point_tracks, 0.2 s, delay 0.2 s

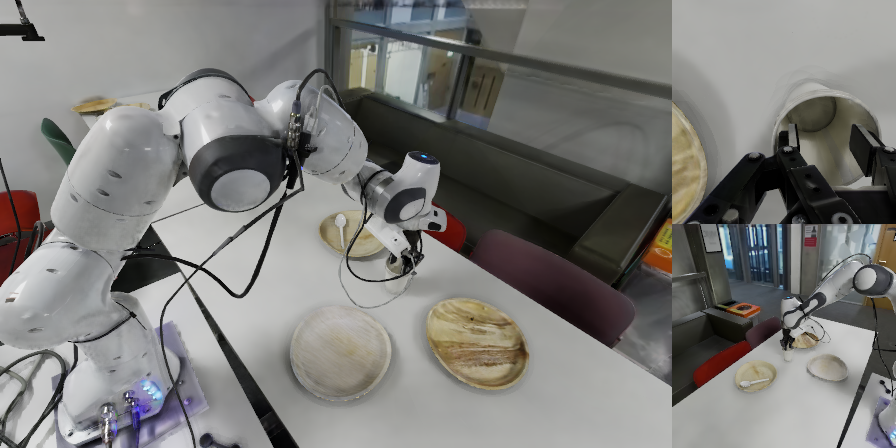R 176 119 930, -4 78 63, -53 -55 65, 44. Camera 765, 3 -78 -63
0: (405.9, 233.8, 0.854)
1: (406.1, 273.4, 0.909)
2: (391.2, 259.0, 0.950)

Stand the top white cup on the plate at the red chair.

0: (406.2, 234.7, 0.857)
1: (406.7, 274.2, 0.911)
2: (392.0, 260.1, 0.953)
